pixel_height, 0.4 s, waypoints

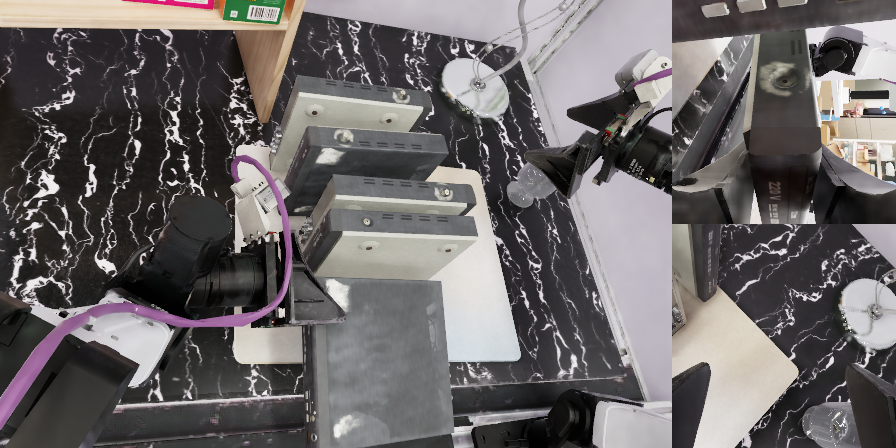R 436 448 425, -59 40 70, 64 -29 71, 87. L 164 567 197, 96 20 19, 24 -95 -19, 33. Camera 697, 26 85 46, 96 -29 0

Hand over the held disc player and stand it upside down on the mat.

R557133249500500500501 L330314142503503496467
